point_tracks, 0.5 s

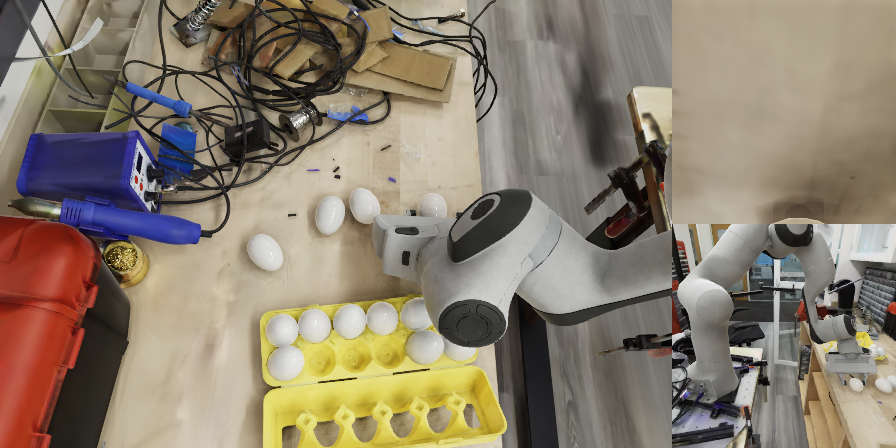R 158 -9 776, 5 -41 91, -100 -6 3, 65. Camera 711, 1 -45 -89
0: (447.9, 253.5, 0.666)
1: (463.4, 219.4, 0.774)
2: (409.1, 216.5, 0.777)

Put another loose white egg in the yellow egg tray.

0: (442.3, 254.0, 0.669)
1: (459.0, 217.7, 0.775)
2: (403.8, 214.4, 0.777)
